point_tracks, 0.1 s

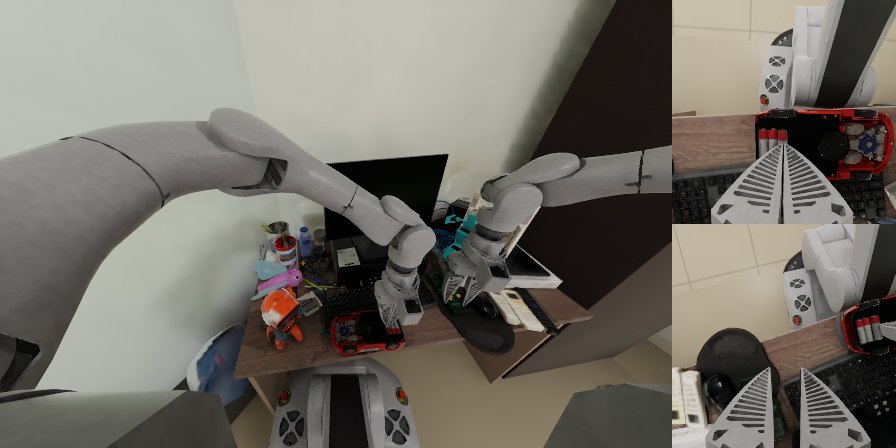R 355 224 563, 1 84 54, -98 -10 17, 39. L 158 296 575, 1 83 56, -100 5 -7, 0. Base. Camera 645, -1 -84 -54
0: (469.7, 270.5, 0.498)
1: (465.3, 300.4, 0.558)
2: (444.1, 297.2, 0.568)
10: (394.0, 296.7, 0.508)
11: (384.3, 321.1, 0.574)
12: (390.7, 320.5, 0.576)
base: (0.000, 0.000, 0.000)

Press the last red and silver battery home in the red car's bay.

0: (469.7, 270.4, 0.498)
1: (465.6, 300.3, 0.558)
2: (443.9, 297.1, 0.568)
10: (394.0, 297.0, 0.508)
11: (384.3, 321.3, 0.575)
12: (390.7, 320.7, 0.576)
